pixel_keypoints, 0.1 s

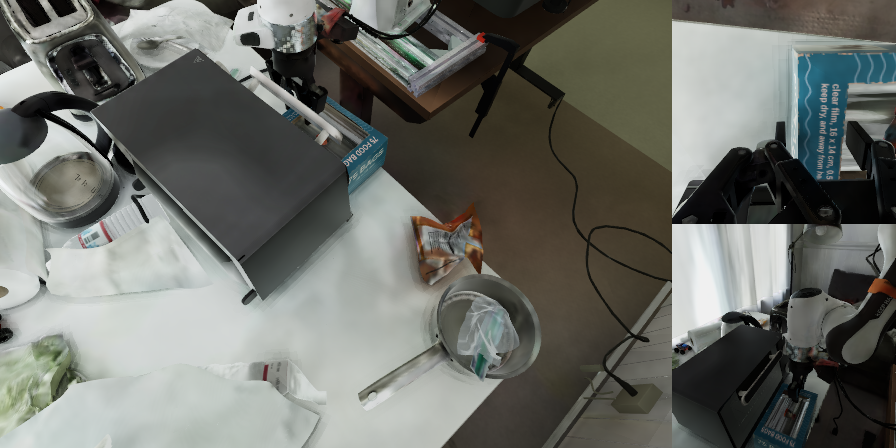R -73 -227 736, -1 45 89, 72 62 -31, 53. Camera 623, 1 -45 -89

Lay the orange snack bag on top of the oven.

R459251488451313491478345488
